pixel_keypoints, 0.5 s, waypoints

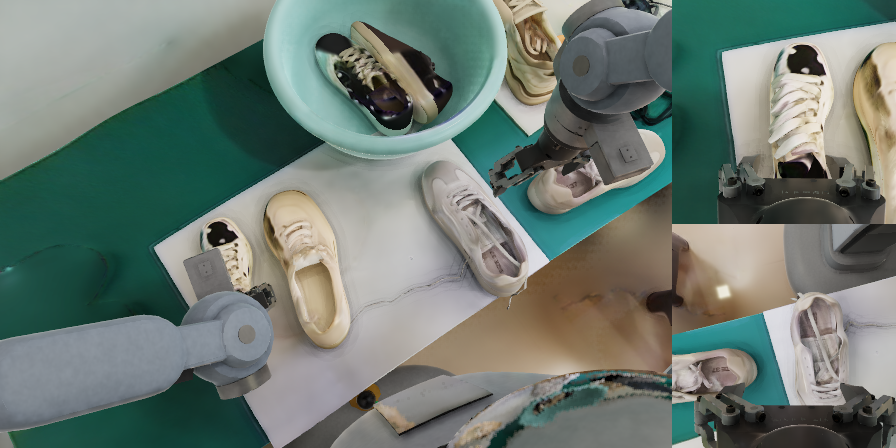R 268 -55 845, 1 33 95, -95 30 -9, 101. L -152 120 927, -12 1 99, 92 -36 12, 72. Camera 952, 0 -30 -95

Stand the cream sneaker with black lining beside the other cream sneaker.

R720384500732422500650462500 L373634381416603397350638397
